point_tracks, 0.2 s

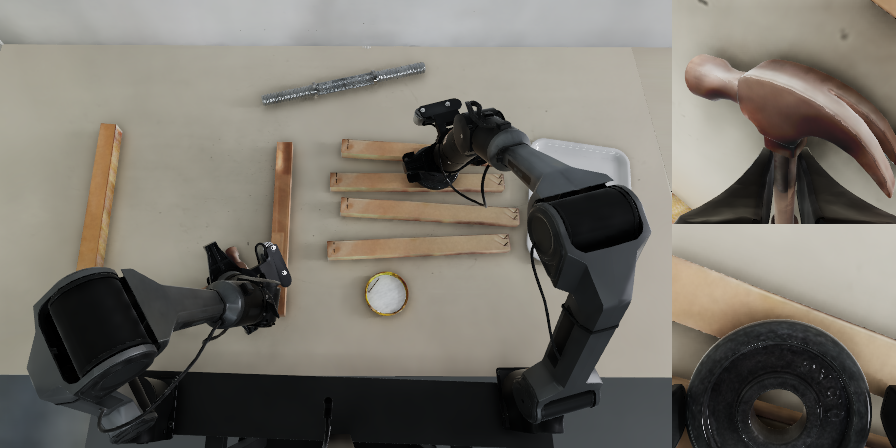R 197 -114 912, -7 12 99, 96 -26 10, 106. L -206 108 845, -45 1 89, 39 90 18, 13. Camera 851, 0 -34 -94
0: (456.7, 148.1, 0.793)
1: (406.3, 173.6, 0.906)
2: (467.2, 157.5, 0.918)
10: (239.5, 291.7, 0.737)
11: (225.7, 292.1, 0.848)
12: (217.7, 276.0, 0.842)

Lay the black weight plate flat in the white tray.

0: (456.8, 148.0, 0.793)
1: (406.3, 173.4, 0.906)
2: (467.4, 157.4, 0.918)
10: (240.7, 288.3, 0.736)
11: (225.5, 285.2, 0.845)
12: (220.6, 275.5, 0.841)
